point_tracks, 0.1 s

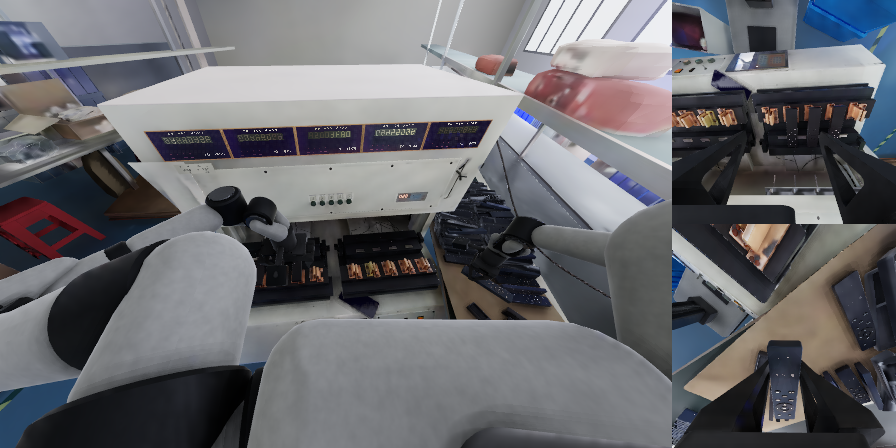R 474 174 647, -5 72 69, 70 -47 54, 34. L -122 111 522, 3 71 70, -100 3 2, 89. Base. Camera 715, 0 -70 -72
0: (496.1, 253.3, 0.563)
1: (471.3, 279.5, 0.632)
2: (476.1, 269.9, 0.661)
10: (282.0, 235.3, 0.437)
11: (272.7, 264.7, 0.523)
12: (311.8, 263.6, 0.521)
base: (0.000, 0.000, 0.000)

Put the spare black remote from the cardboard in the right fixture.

0: (493.5, 250.9, 0.555)
1: (471.1, 277.5, 0.625)
2: (472.0, 268.1, 0.652)
